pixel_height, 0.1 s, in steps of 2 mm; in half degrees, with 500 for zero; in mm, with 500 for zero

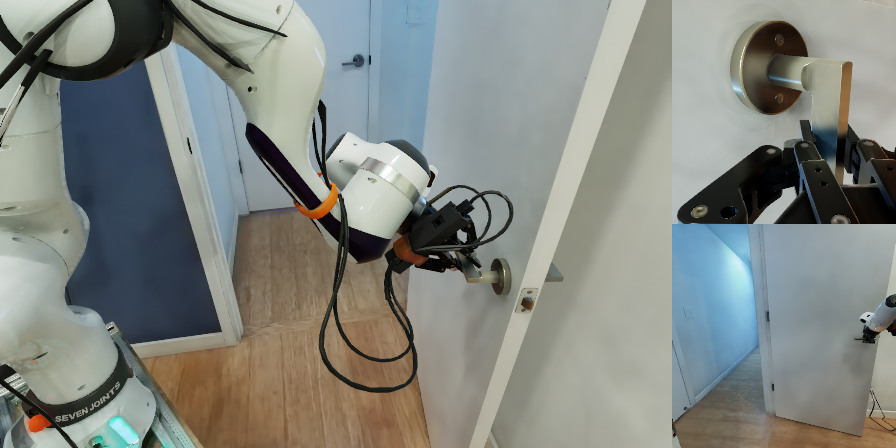R 237 483 565, 73 69 -3, -69 73 0, 22. Camera 1411, -2 56 83, 100 3 0

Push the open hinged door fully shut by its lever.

R440260466502507500478
